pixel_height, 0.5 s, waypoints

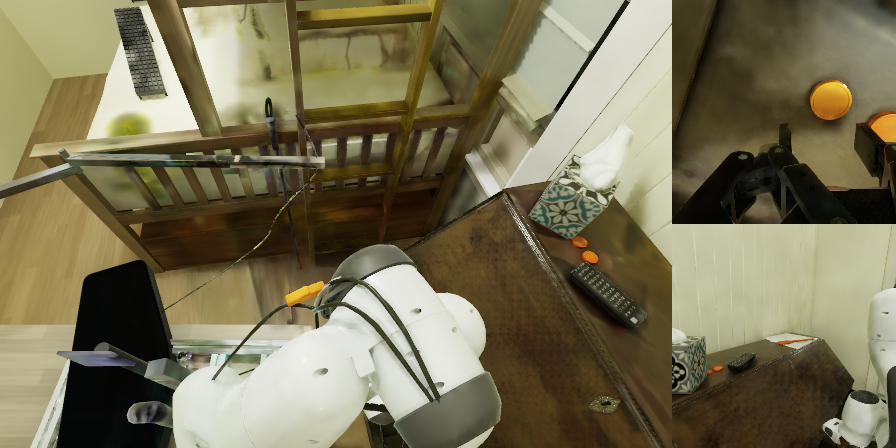R 192 1026 150, 9 100 4, -62 3 78, 51. Camera 950, 0 83 56, 100 0 0

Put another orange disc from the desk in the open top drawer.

R438360092505489497501
